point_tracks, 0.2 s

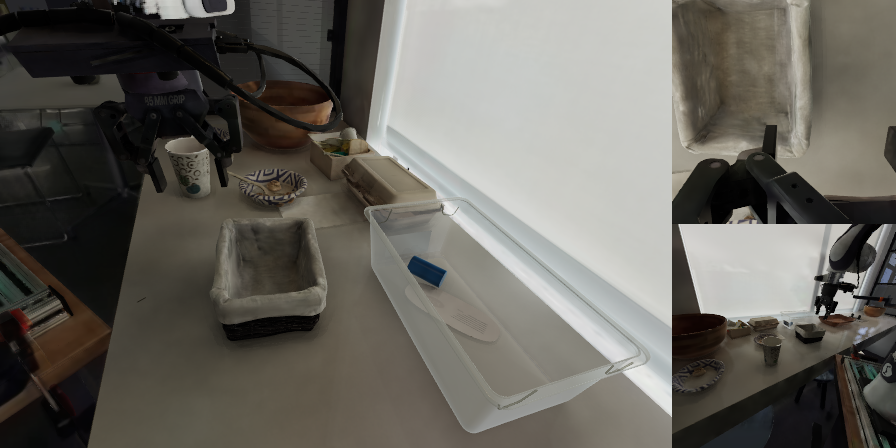R -176 -51 406, 2 80 59, -99 10 -11, 71. Camera 396, 8 -82 -57
0: (161.0, 79.3, 0.335)
1: (231.2, 179.9, 0.411)
2: (154.6, 186.2, 0.401)

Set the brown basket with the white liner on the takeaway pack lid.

0: (172.4, 121.9, 0.343)
1: (238.0, 212.4, 0.419)
2: (167.2, 220.9, 0.408)
